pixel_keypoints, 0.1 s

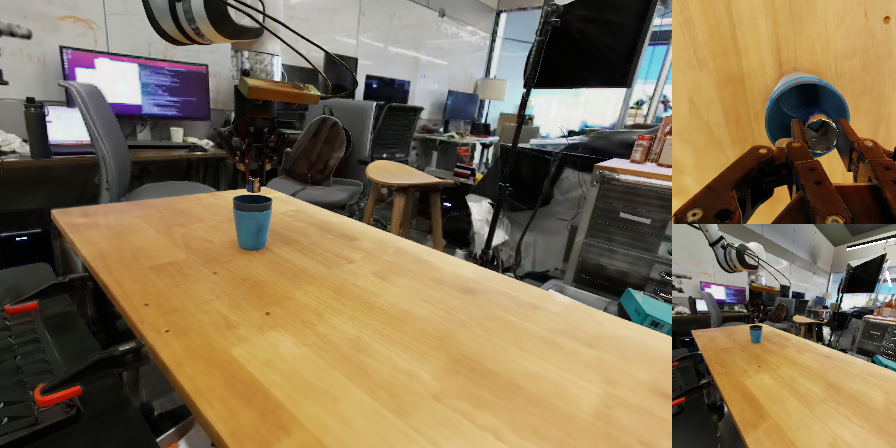R -158 -90 730, -9 95 30, -81 11 -57, 28. Camera 298, 8 -95 -31

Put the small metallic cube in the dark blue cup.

R419333508422428498412429520
